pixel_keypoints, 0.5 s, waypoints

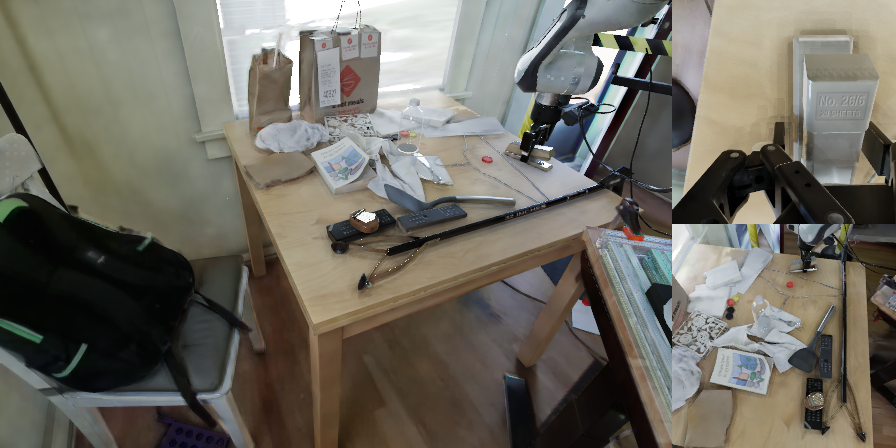R 583 -204 1134, -1 78 63, -77 39 -50, 58. Camera 571, 2 -77 -63

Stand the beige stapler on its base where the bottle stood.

R706344502695397493689402511
